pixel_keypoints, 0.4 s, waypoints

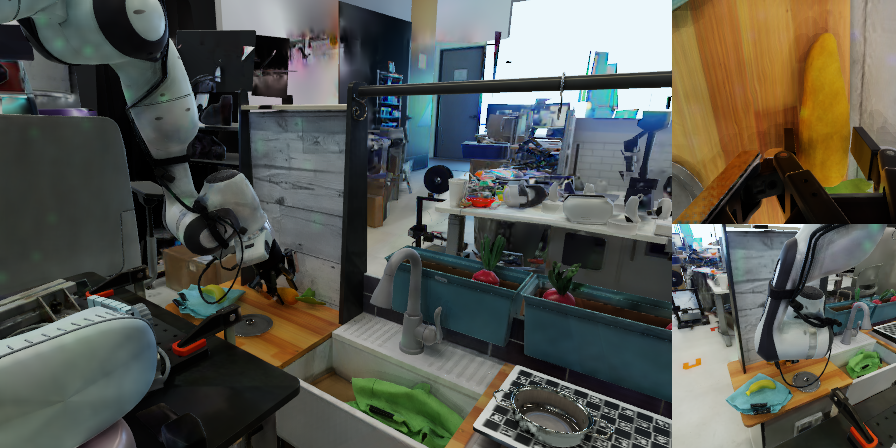R -122 170 1029, 31 78 54, 61 -60 51, 43. Camera 459, 0 -96 -26

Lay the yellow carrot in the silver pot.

R431550502443615503458593499
